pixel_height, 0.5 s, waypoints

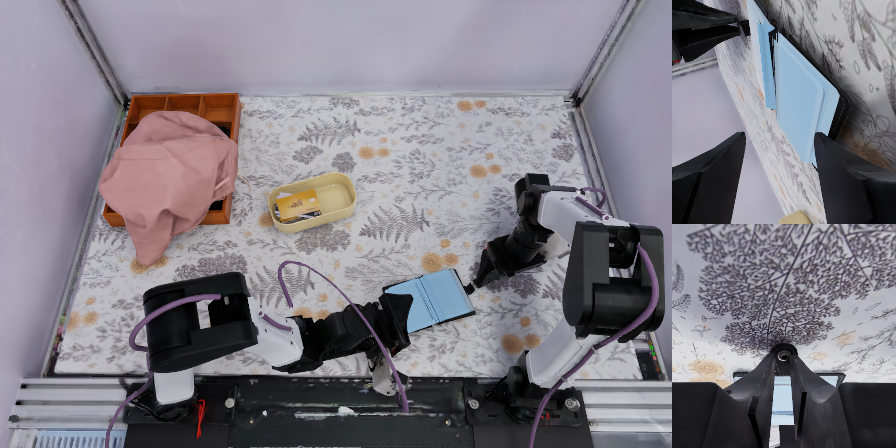R 289 945 417, -9 99 -5, 35 -1 -94, 13. L 109 919 339, 83 47 31, -44 89 -15, 51. Camera 964, -1 87 50, 100 2 0

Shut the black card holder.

R487278013498499498501 L424294087499501499499
